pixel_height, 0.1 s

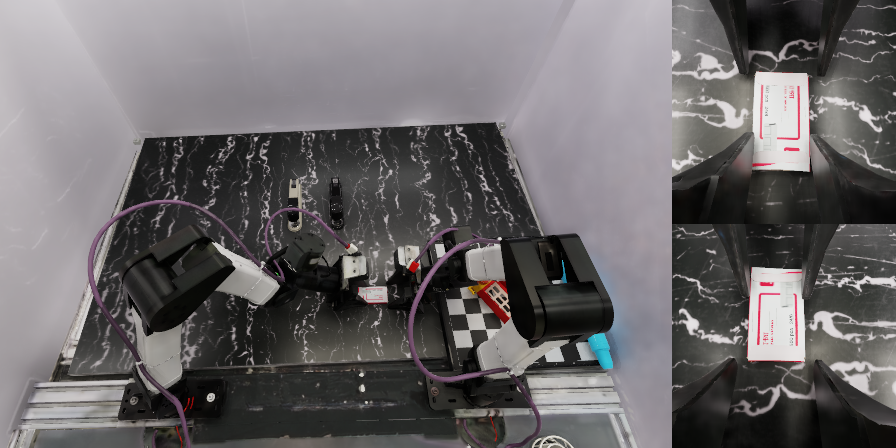R 107 816 342, -91 42 1, 1 1 100, 52. L 45 813 342, 91 41 1, 2 -1 -100, 40. Camera 835, -2 84 55, 100 2 0

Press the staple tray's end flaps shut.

R394293024499497504499 L364293022500500500495
